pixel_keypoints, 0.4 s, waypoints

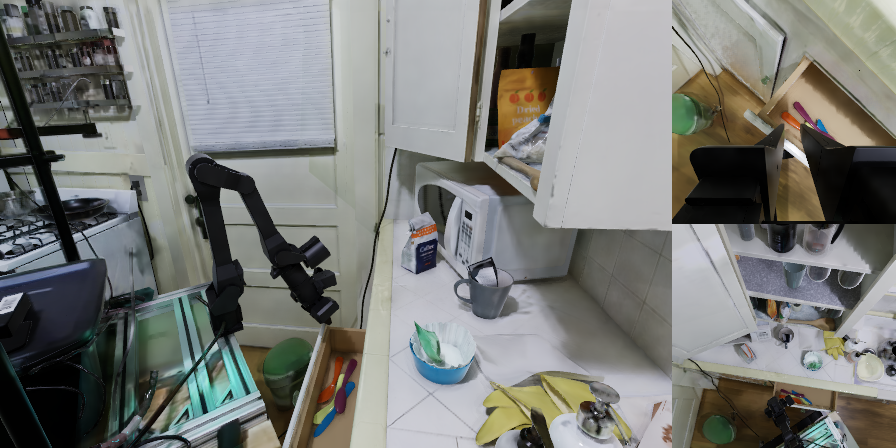R -26 255 878, 49 79 36, 47 11 -88, 18. Camera 510, -4 -93 -36

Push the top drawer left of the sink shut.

R464592505484639499488644507
